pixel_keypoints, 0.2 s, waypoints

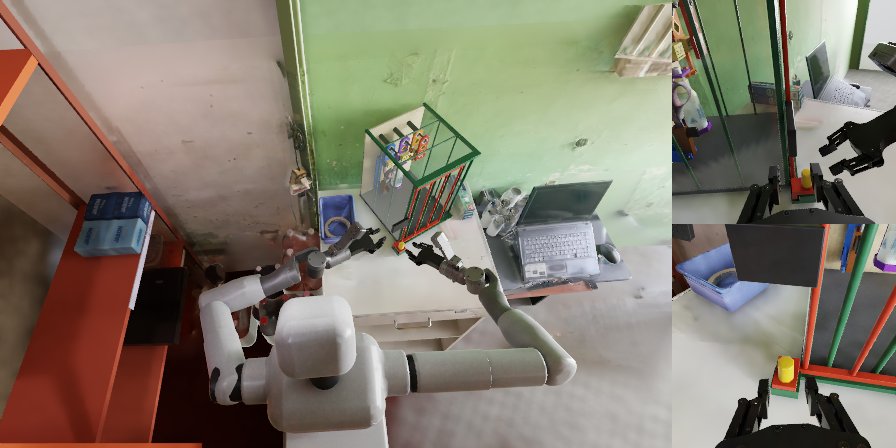R 276 89 1298, -63 -36 69, 72 -60 35, 34. L 150 38 1216, 84 -35 41, 52 72 -45, 30. Camera 1241, -1 -52 -85

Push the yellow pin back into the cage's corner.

R604558496573543498580531495 L515537500548525500540509500
